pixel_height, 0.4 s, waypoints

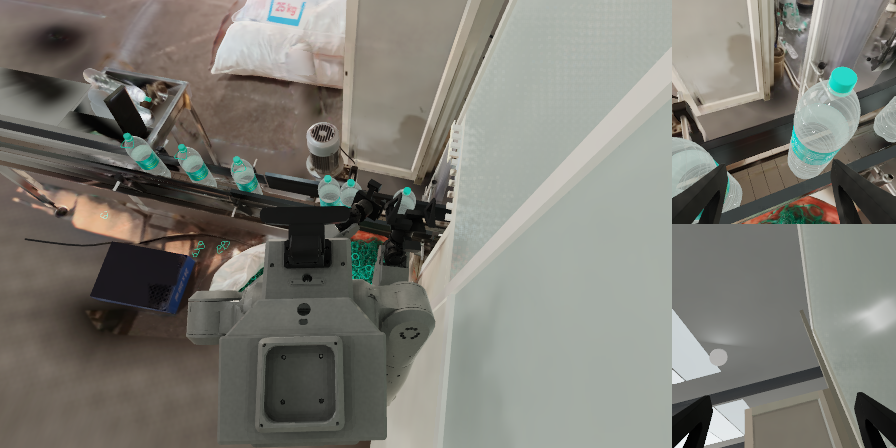R 222 783 485, 16 -94 30, 99 16 -4, 89. L 160 1099 687, 50 49 71, 82 -2 -57, 64. Camera 1488, 1 89 47, 100 -1 0

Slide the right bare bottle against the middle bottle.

R416200703500500500500 L389199393498506502501
